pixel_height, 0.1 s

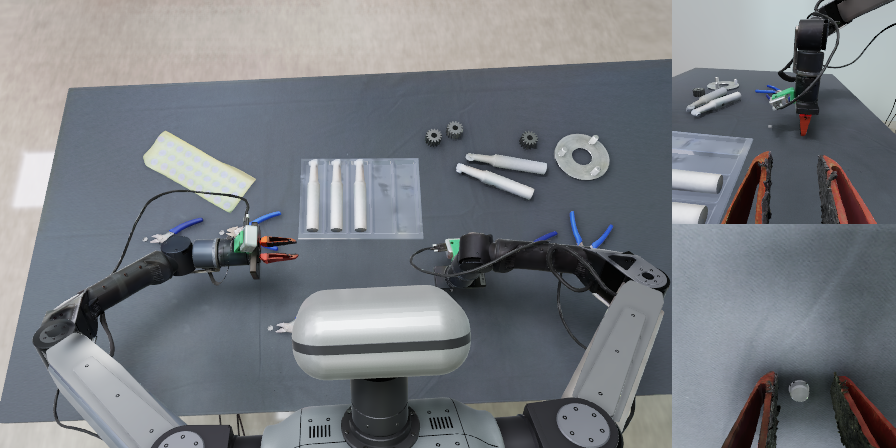R 250 1152 330, 0 100 1, 100 0 4, 26. L -109 985 365, 100 0 4, 4 1 -100, 22. Camera 1165, -2 92 39, 100 2 0

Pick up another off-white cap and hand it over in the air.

R453288012499500500474 L292250180500500500501
